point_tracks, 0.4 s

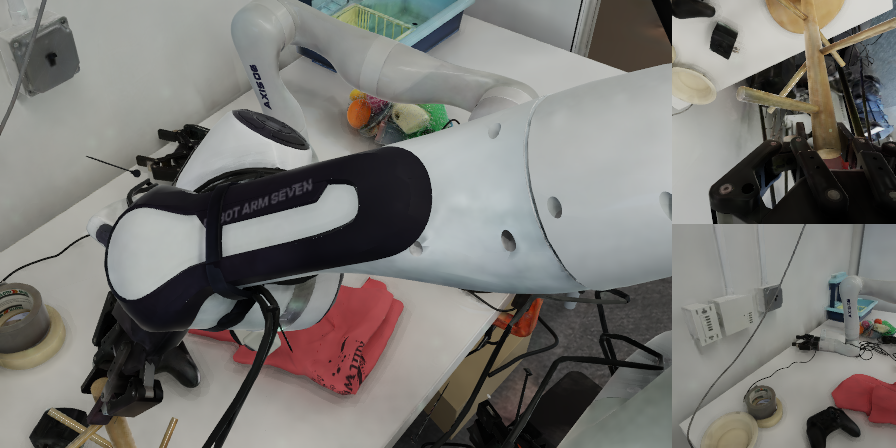R -236 174 751, -54 73 41, 37 65 -67, 33. Camera 974, 0 -72 -69
0: (151.9, 316.5, 0.702)
1: (94.3, 377.6, 0.769)
2: (102.7, 420.5, 0.733)

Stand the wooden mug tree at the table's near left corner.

0: (153.4, 315.8, 0.701)
1: (92.3, 361.3, 0.782)
2: (107.5, 437.4, 0.720)
